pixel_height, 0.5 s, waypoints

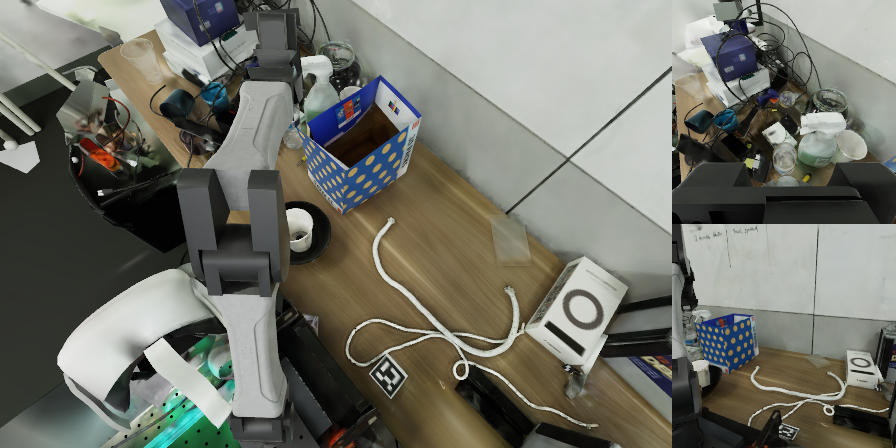R -111 500 542, -15 53 83, 99 1 17, 26. Camera 784, 0 91 41, 100 0 0

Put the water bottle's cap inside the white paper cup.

R269141279463494491474
